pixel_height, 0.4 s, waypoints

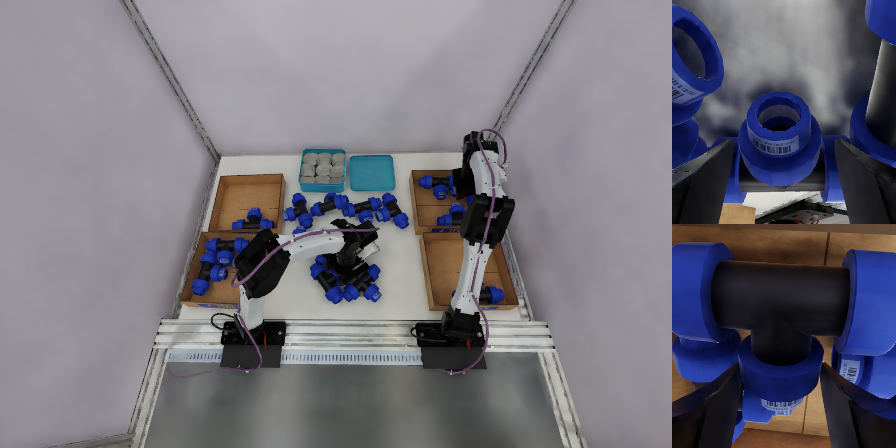R 410 915 651, 29 95 10, 2 10 -100, 55. L -40 943 343, -1 100 -1, 55 0 -83, 71. Camera 981, -4 87 49, 100 5 0

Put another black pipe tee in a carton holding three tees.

R457194037503500500459 L337276024500498501459
